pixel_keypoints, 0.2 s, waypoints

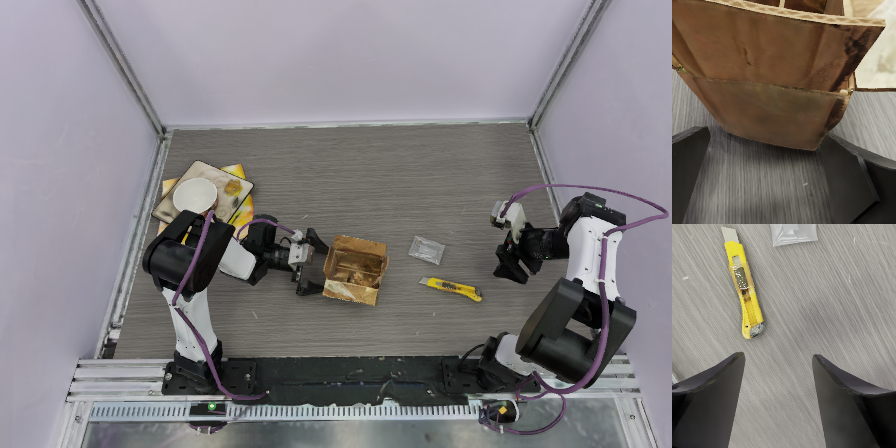R 365 80 898, -54 13 83, 50 -75 44, 58. L -16 115 1009, 98 17 9, -12 91 -39, 87. Camera 956, -3 -51 -86

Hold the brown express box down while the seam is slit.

R719549500660575500671534500 L438559495482607488490541493
